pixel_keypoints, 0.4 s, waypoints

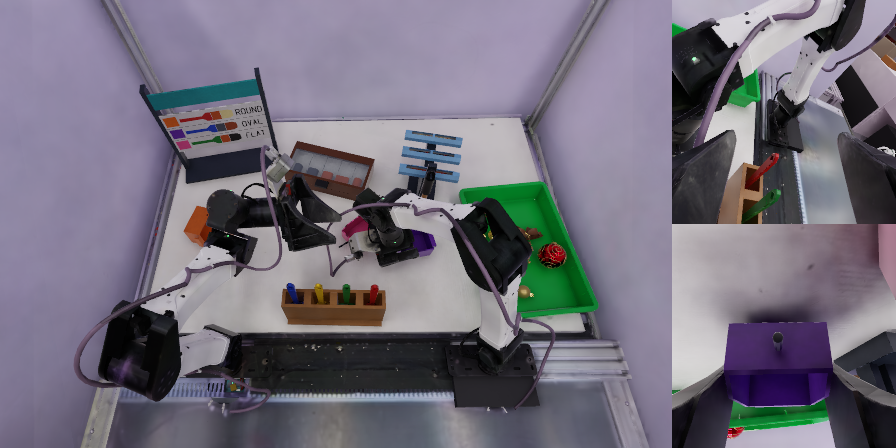R 191 55 1034, 22 36 91, -22 -89 41, 66. L -7 1 739, 99 -6 -15, -10 46 -88, 84. Camera 973, -3 -48 -88

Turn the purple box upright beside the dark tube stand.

R572514504580552505574529492 L436506500493521496499482503
